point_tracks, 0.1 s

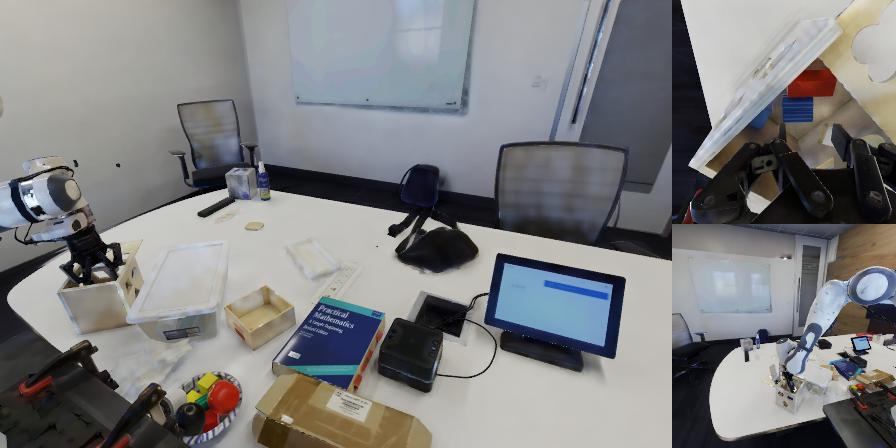R -629 163 909, 18 91 36, 53 -40 75, 51. Camera 647, -3 -89 -46
0: (85.6, 244.3, 0.866)
1: (91.4, 290.8, 0.882)
2: (118.7, 276.8, 0.936)

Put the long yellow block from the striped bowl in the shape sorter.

0: (70.2, 216.7, 0.831)
1: (76.1, 265.9, 0.845)
2: (105.7, 253.1, 0.899)
